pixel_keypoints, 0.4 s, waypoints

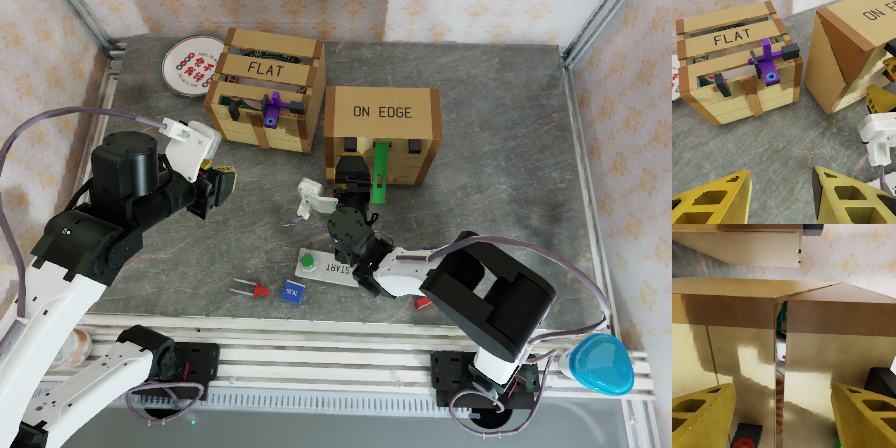R 31 -114 783, 3 -91 41, -3 -41 -91, 59. L -193 -93 661, 39 -46 80, 88 46 -16, 37. Camera 844, -1 -32 -95

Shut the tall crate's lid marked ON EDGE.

R514500521515433521516399516 L328459500395425500368404499
